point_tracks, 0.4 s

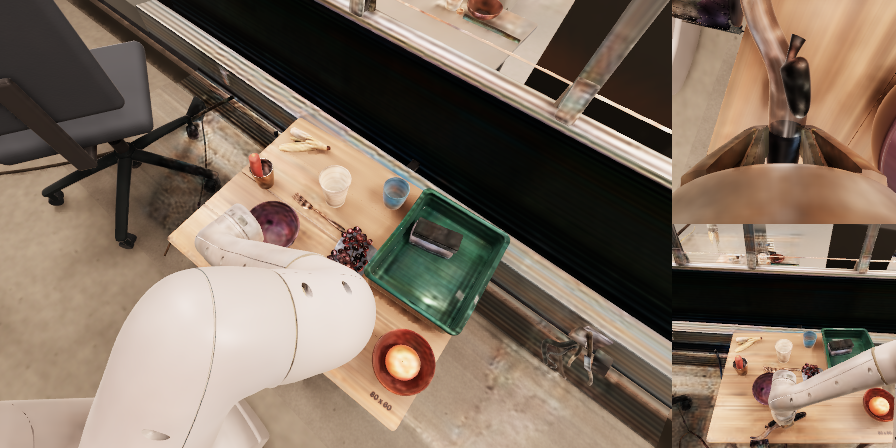R -204 150 866, -1 46 89, 25 -86 45, 36. Camera 876, 0 -45 -89
0: (247.7, 265.2, 0.759)
1: (254.2, 291.5, 0.853)
2: (261.9, 271.4, 0.878)

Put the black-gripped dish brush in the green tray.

0: (272.2, 252.5, 0.697)
1: (278.0, 274.2, 0.800)
2: (283.2, 267.7, 0.808)
